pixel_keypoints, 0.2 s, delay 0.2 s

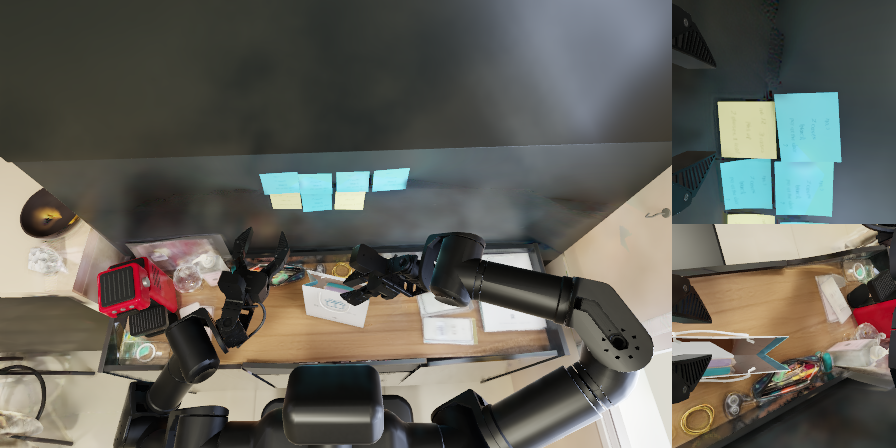R 31 167 1018, -55 31 77, 24 -83 50, 29. L -171 22 992, 17 -82 55, 99 15 -8, 74. Camera 1255, -2 -45 -89

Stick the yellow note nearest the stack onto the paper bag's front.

R542584500510609502514587498 L432566506461504505419500503
